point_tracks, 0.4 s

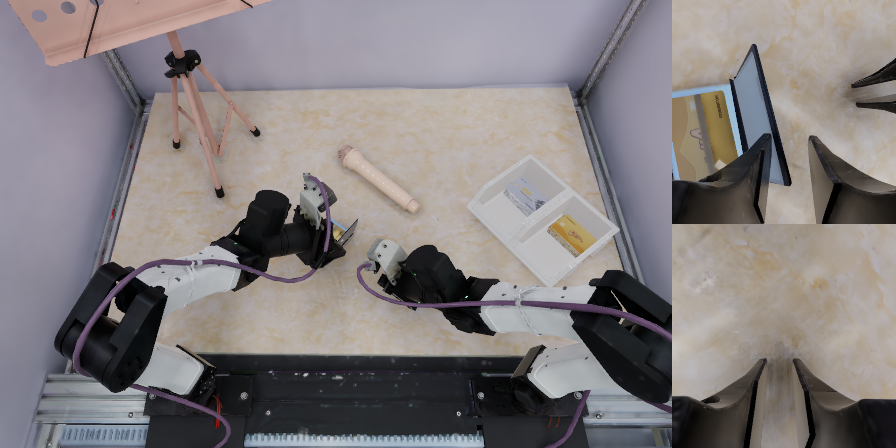R 121 121 995, -53 -13 84, 52 -83 21, 21. L -1 42 969, 80 -13 59, 56 52 -64, 30. Camera 962, -3 -48 -87
0: (435.8, 297.4, 0.895)
1: (389.7, 291.0, 0.991)
2: (399.6, 274.2, 0.999)
10: (284.3, 255.0, 0.898)
11: (342.9, 252.0, 0.953)
12: (328.8, 238.3, 0.985)

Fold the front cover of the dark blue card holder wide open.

0: (435.2, 297.5, 0.880)
1: (388.1, 288.2, 0.975)
2: (393.1, 270.1, 0.974)
10: (304.3, 281.9, 0.906)
11: (359.9, 281.1, 0.968)
12: (342.6, 255.9, 0.997)
